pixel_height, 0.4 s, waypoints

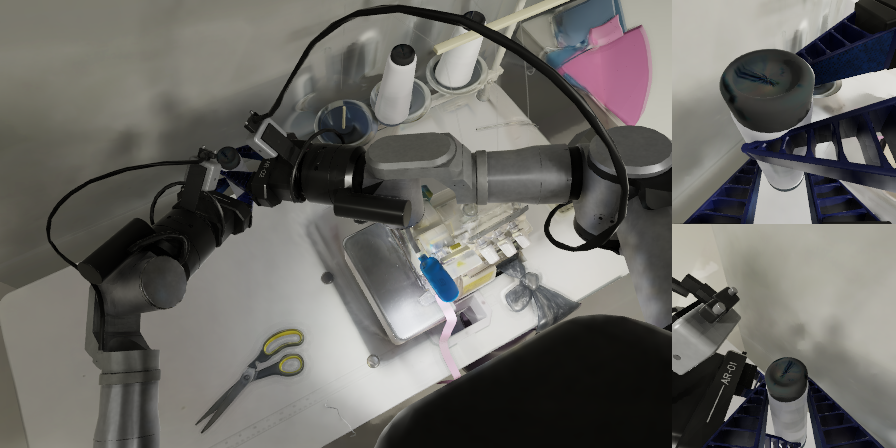R -172 629 374, -92 27 30, 31 0 95, 36. L -162 700 377, 35 43 83, 92 0 -39, 39. Camera 924, 0 92 39, 100 0 0

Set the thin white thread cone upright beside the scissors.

R229163295500500500522 L243182223500500500461
